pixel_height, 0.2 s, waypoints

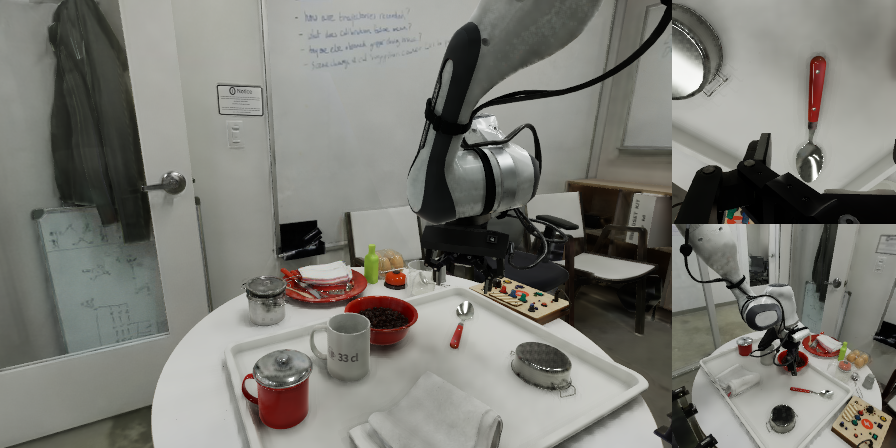R 253 307 657, 11 97 21, -89 0 46, 84. Camera 446, 0 25 97, 100 1 0

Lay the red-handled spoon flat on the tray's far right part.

R460287141498500500501
